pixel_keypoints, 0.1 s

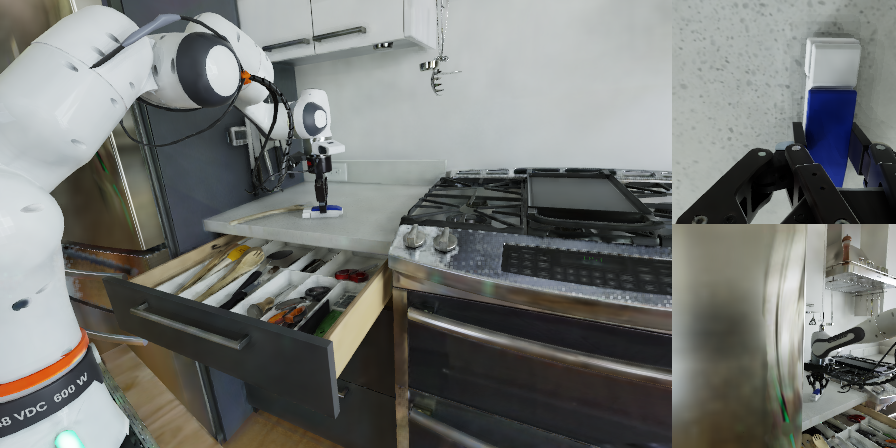R -40 -51 1045, 8 95 31, 6 -31 95, 35. Camera 312, -8 -94 -32

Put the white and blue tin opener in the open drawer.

R485421504488478521488476489
